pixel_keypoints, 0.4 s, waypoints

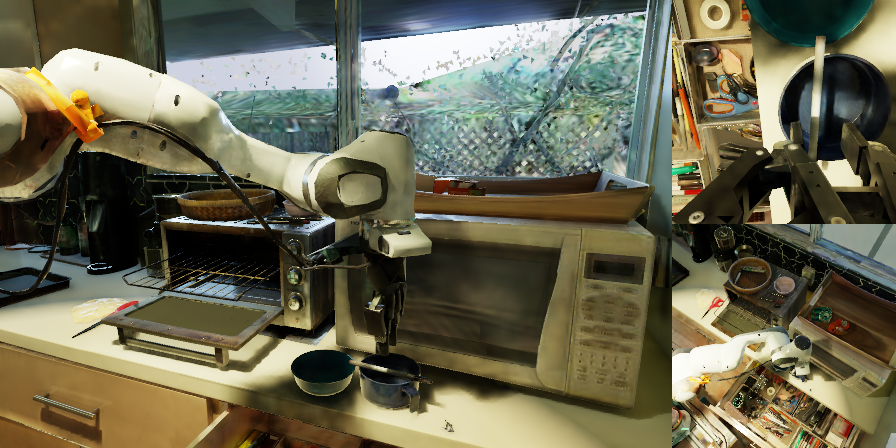R 84 201 696, 1 98 19, 46 -17 87, 35. Camera 436, -1 -98 -19

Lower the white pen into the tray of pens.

R552618514546726522554708505
